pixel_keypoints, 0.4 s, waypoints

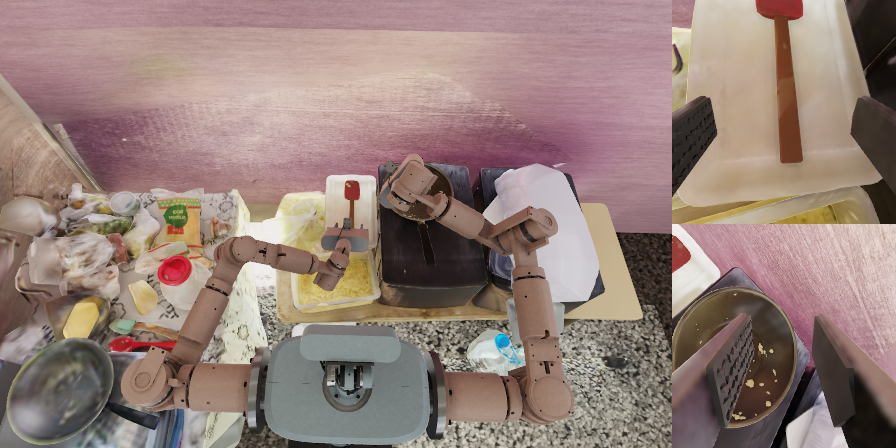R 204 -168 1235, 18 -36 92, 59 -71 -39, 34. L 48 13 1455, 11 -27 96, 99 5 -11, 82. Camera 1506, 0 -48 -88

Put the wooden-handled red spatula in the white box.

R565435503562429502571412505 L511519500528505500500503500
